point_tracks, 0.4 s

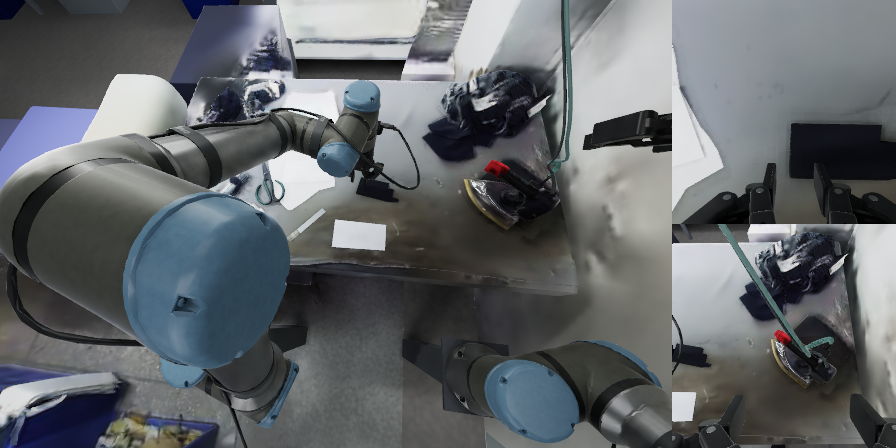R 416 -117 376, 12 -10 99, 99 7 -11, 88. L 72 -140 802, 8 37 93, 96 24 -17, 36. Camera 752, -7 -36 -93
0: (736.3, 120.1, 0.258)
1: (579.6, 142.8, 0.382)
2: (661.3, 145.8, 0.371)
10: (359.3, 155.6, 0.691)
11: (367.8, 181.1, 0.797)
12: (350.5, 177.4, 0.807)

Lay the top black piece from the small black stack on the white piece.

10: (359.9, 158.7, 0.716)
11: (368.1, 183.2, 0.822)
12: (351.1, 179.3, 0.832)
